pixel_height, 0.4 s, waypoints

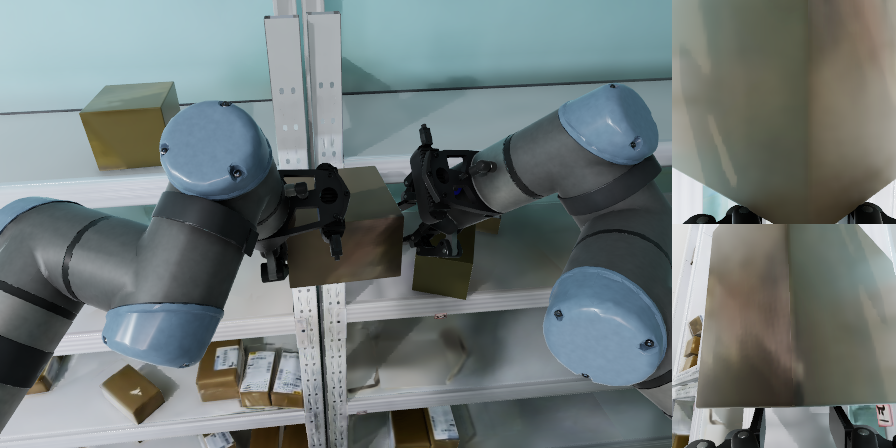R 89 354 530, -52 68 52, -11 -65 75, 48. L -88 358 500, 1 75 66, 11 66 -75, 47. Camera 696, -1 55 83, 100 2 0

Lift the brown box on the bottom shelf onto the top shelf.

R418210369500506500499 L297220366500508500499
